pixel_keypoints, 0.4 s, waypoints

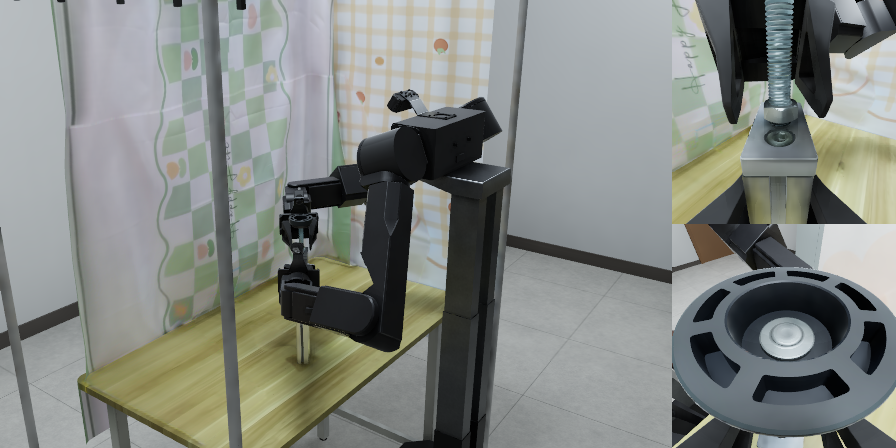R -89 56 1759, 11 67 -73, -99 4 -11, 43. L -88 111 1774, 3 -34 94, 100 1 -3, 30. Camera 979, 0 -94 -34

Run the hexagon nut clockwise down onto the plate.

R472484495477531492464530496 L462595500470565500462565500
